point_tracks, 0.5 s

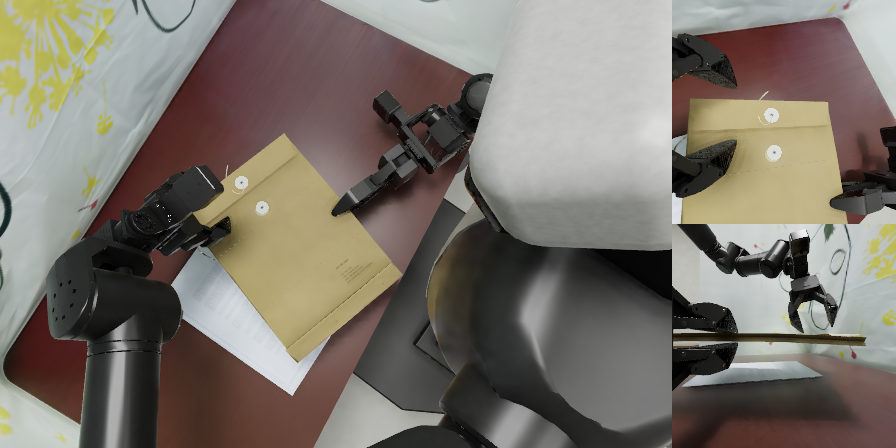R 3 -22 835, -80 60 -10, 0 17 98, 11. L -216 -39 814, 23 -27 94, 61 79 8, 70. Camera 920, 0 -18 -98
0: (390.1, 172.8, 0.847)
1: (337.8, 210.0, 0.820)
2: (337.8, 213.5, 0.850)
10: (175.1, 219.2, 0.702)
11: (228.9, 221.9, 0.818)
12: (196.7, 181.2, 0.811)

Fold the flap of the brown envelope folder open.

0: (390.3, 172.9, 0.848)
1: (338.0, 210.7, 0.826)
2: (338.0, 212.9, 0.846)
10: (174.2, 213.4, 0.721)
11: (227.0, 217.0, 0.837)
12: (195.4, 177.3, 0.831)
